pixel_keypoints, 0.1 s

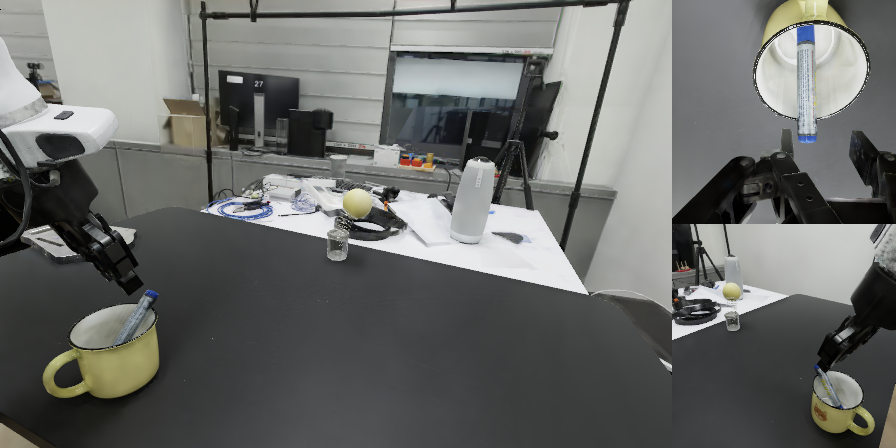R -275 69 419, 13 77 62, -84 -25 49, 46. Camera 370, 6 -94 -34

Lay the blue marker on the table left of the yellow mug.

R246489545318606538289580540
